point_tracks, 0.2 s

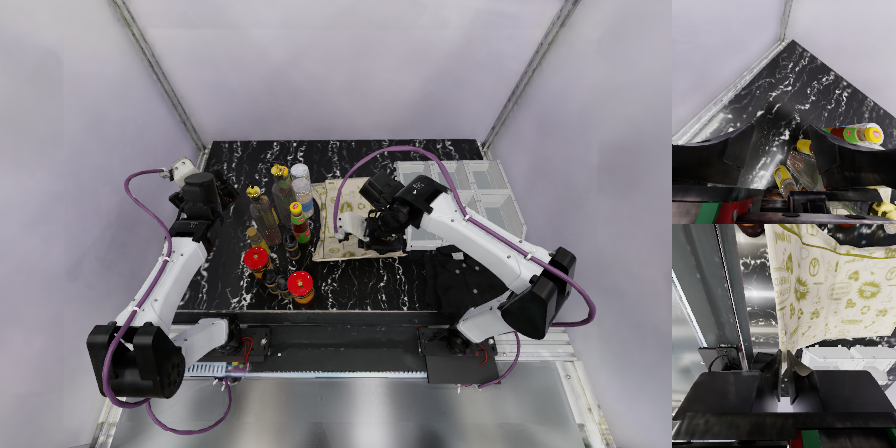R 114 66 732, -30 48 82, -4 -87 49, 9. L -339 -77 797, -41 -48 77, 81 -58 7, 86. Camera 854, -1 -51 -86
0: (403.9, 227.8, 0.633)
1: (381.2, 255.0, 0.724)
2: (379.9, 244.6, 0.739)
10: (218.0, 216.3, 0.704)
11: (230.1, 185.4, 0.800)
12: (197.9, 207.4, 0.793)

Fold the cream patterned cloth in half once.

0: (407.1, 197.7, 0.614)
1: (384.0, 227.0, 0.710)
2: (382.8, 219.9, 0.720)
10: (218.0, 216.3, 0.704)
11: (230.1, 185.4, 0.800)
12: (197.9, 207.3, 0.793)
